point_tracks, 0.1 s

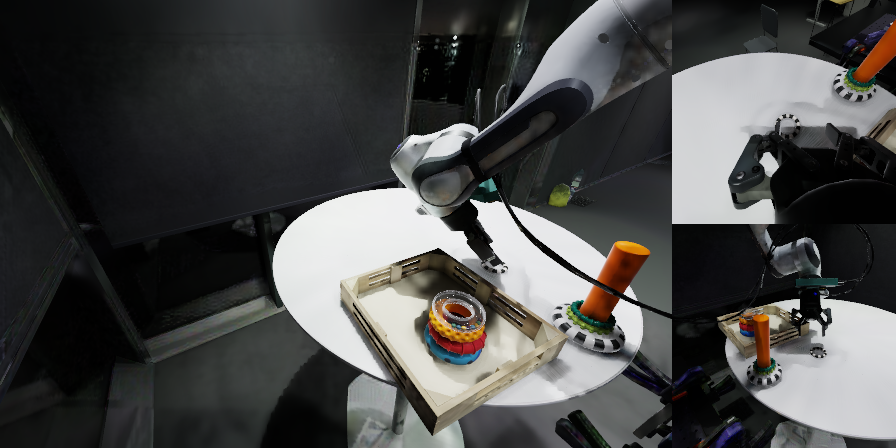R 380 69 649, 71 67 20, -24 50 -83, 80. Camera 445, -4 -88 -48
0: (462.7, 218.8, 0.625)
1: (488.4, 241.0, 0.691)
2: (498.8, 265.5, 0.607)

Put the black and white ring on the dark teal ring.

0: (458.5, 216.5, 0.642)
1: (484.2, 238.8, 0.707)
2: (494.7, 261.5, 0.621)
